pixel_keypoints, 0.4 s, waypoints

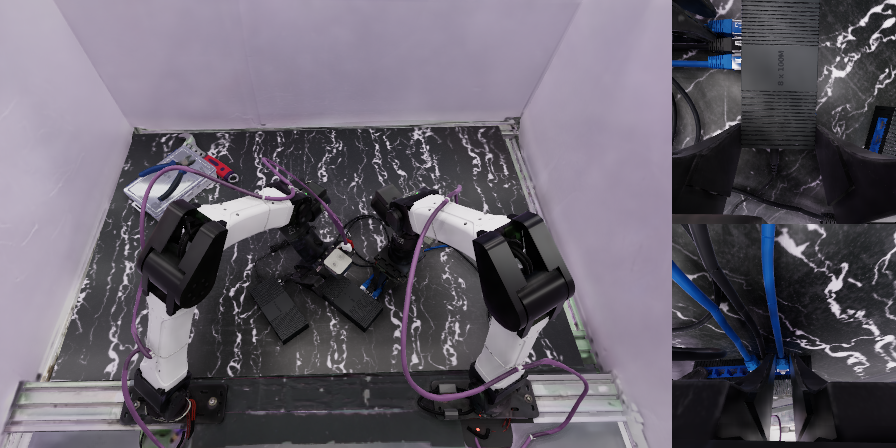R 108 137 880, -5 61 79, 72 57 -39, 14. L -12 131 882, 57 76 31, -63 65 -43, 65. Camera 843, 0 -53 -84

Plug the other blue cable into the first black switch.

R564525483550566483560577486 L463527501485600510502572499
